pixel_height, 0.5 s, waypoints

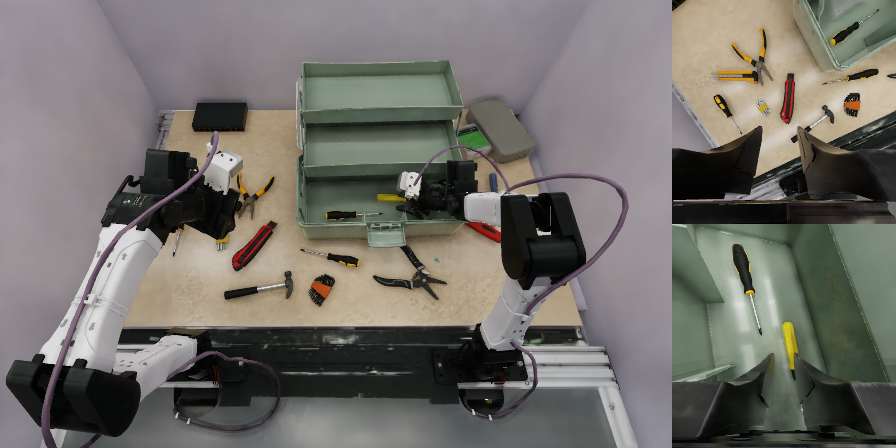R 176 826 518, -80 48 35, 21 -33 92, 29. L -242 669 376, 26 80 54, 88 4 -47, 56. Camera 864, 0 88 48, 100 0 0

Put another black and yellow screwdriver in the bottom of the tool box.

R396186139506500500501 L183206115515456493501
